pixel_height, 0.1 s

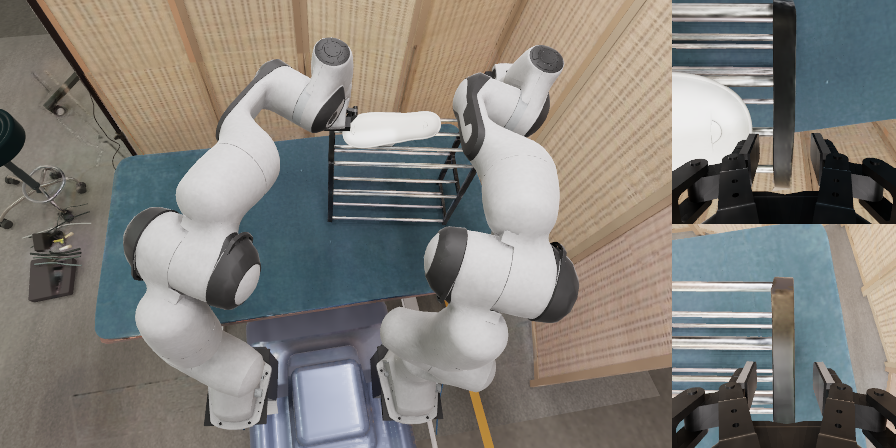R 421 801 720, 0 95 31, 100 0 -2, 42. L 6 799 727, 0 95 31, -100 0 1, 39. Camera 1204, 2 89 46, 100 -2 0

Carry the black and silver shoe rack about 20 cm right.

R482126419500500500507 L332121421500500500512
